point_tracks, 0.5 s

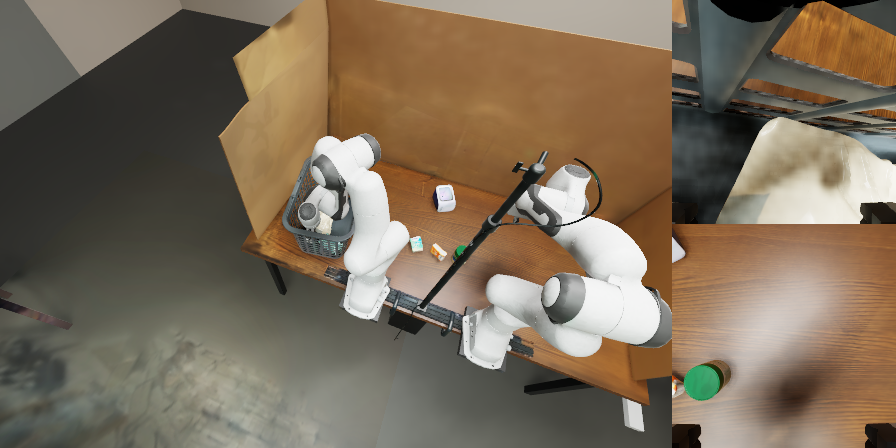R 728 -2 1139, 3 55 83, 93 28 -22, 78. L -111 0 1463, 0 17 98, 8 -98 17, 77. Camera 1300, 0 -54 -84
0: (547.0, 204.1, 1.039)
1: (515.6, 219.9, 1.149)
2: (543.4, 227.1, 1.128)
10: (310.9, 219.2, 1.345)
11: (313.9, 214.1, 1.471)
12: (312.0, 233.8, 1.454)

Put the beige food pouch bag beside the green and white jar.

10: (310.5, 218.1, 1.360)
11: (313.4, 213.5, 1.487)
12: (311.4, 233.1, 1.469)
